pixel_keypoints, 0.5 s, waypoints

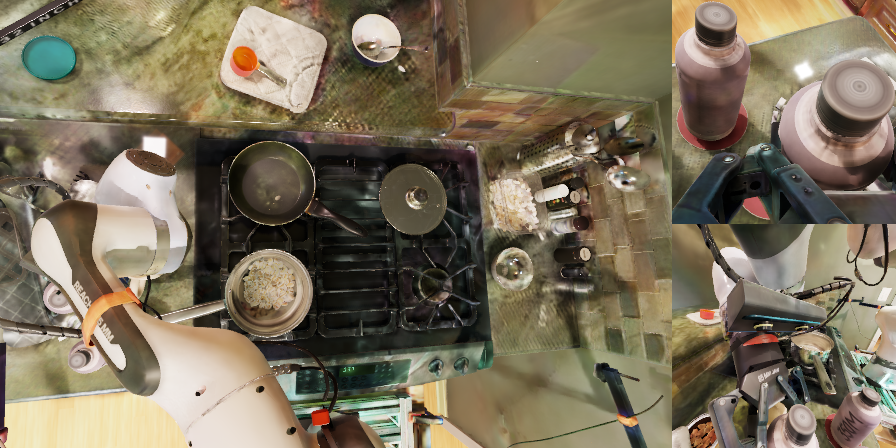R -490 131 656, -65 65 39, -76 -53 -36, 63. Camera 929, 23 -13 -96

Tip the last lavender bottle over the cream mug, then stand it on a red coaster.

R255553541249625525229605565
